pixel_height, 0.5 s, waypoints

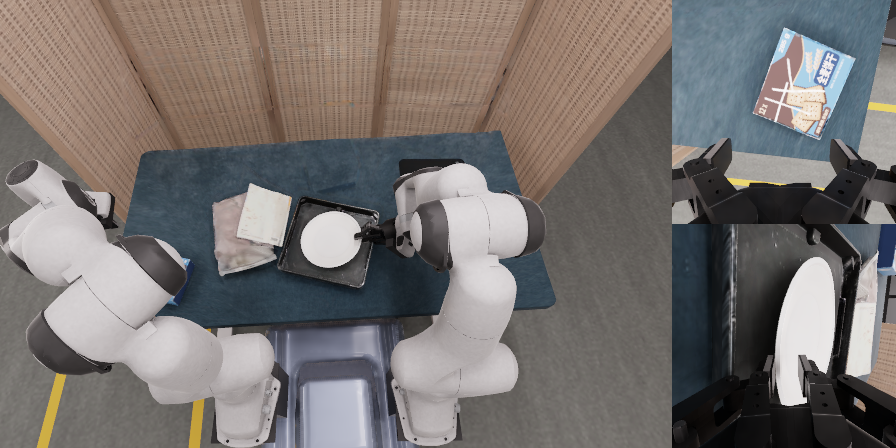R 62 1152 567, -77 63 11, -63 -78 7, 21. L -641 973 477, 5 100 1, 17 0 -99, 85. Camera 1209, -2 88 47, 100 2 0

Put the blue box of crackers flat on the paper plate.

R370238074496499486501 L115265161507470483500
